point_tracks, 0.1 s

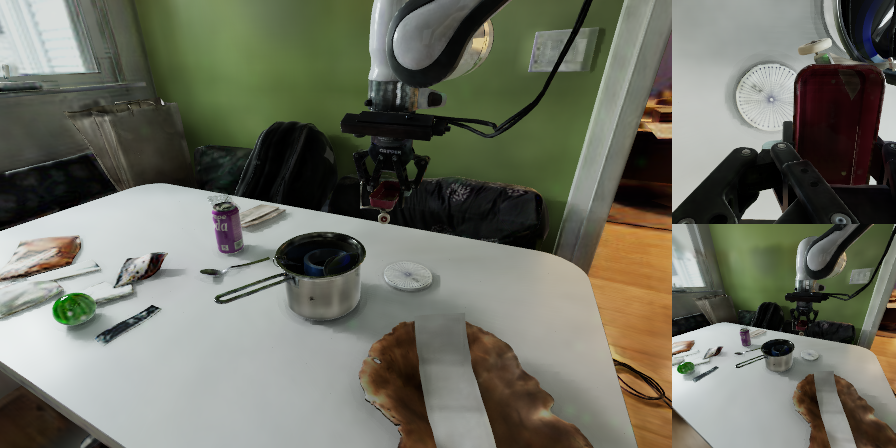R 102 -45 661, 2 89 46, -91 -17 37, 48. Camera 434, -3 -90 -43
0: (391.7, 138.8, 0.605)
1: (405.8, 203.3, 0.648)
2: (371.6, 198.2, 0.674)

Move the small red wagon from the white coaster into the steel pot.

0: (368.1, 137.6, 0.589)
1: (374.9, 203.1, 0.635)
2: (360.2, 201.1, 0.647)
